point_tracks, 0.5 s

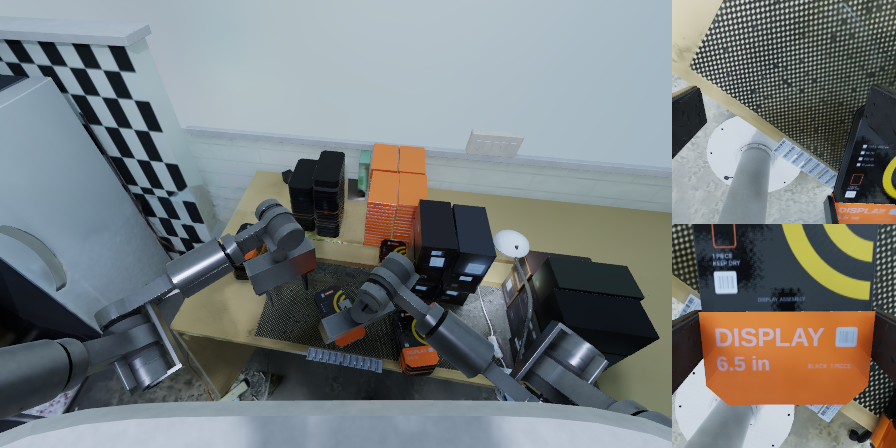R 29 280 857, -13 47 87, 90 -31 30, 87. L -131 190 879, 1 68 73, 87 -37 33, 94. Base. Camera 911, 0 -69 -73
0: (354.8, 319.2, 0.753)
1: (328.6, 336.8, 0.841)
2: (364.1, 320.6, 0.873)
10: (282.6, 268.0, 0.790)
11: (307.0, 284.4, 0.897)
12: (268.8, 302.6, 0.860)
base: (0.000, 0.000, 0.000)

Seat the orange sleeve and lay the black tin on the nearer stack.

0: (398.1, 327.7, 0.725)
1: (367.4, 341.2, 0.821)
2: (405.0, 331.1, 0.840)
10: (263.1, 272.0, 0.765)
11: (291.2, 290.6, 0.868)
12: (249.4, 305.1, 0.838)
base: (0.000, 0.000, 0.001)
